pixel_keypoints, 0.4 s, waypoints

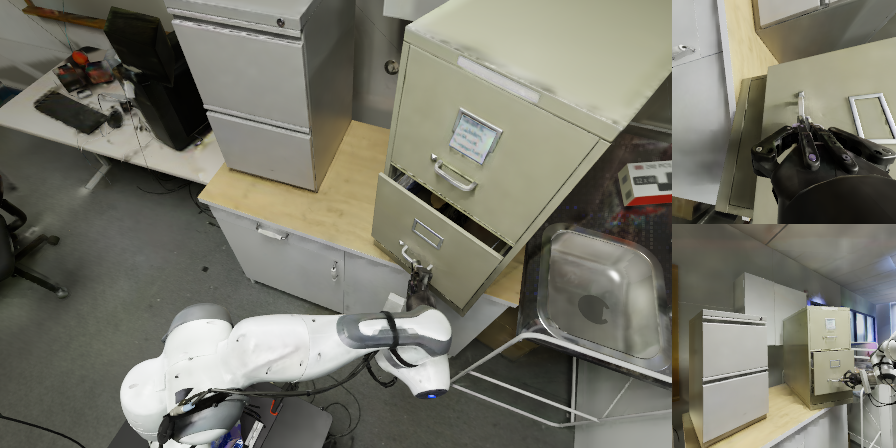R 215 105 993, 6 -70 71, 18 -69 -70, 12. Camera 1109, -1 -55 -83

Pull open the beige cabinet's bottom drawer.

R552658450549600450551594458
